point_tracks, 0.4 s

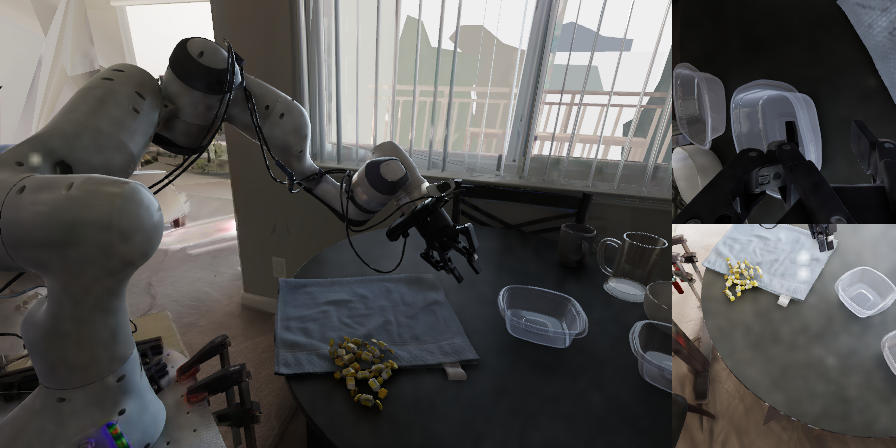R 291 109 837, 54 83 -15, -58 50 64, 45. Camera 557, 0 -92 -40
0: (435.8, 228.4, 0.856)
1: (479.6, 267.0, 0.817)
2: (455.9, 279.4, 0.858)

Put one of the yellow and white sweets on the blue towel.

0: (408.5, 225.8, 0.736)
1: (421.5, 288.9, 0.732)
2: (396.3, 281.1, 0.782)
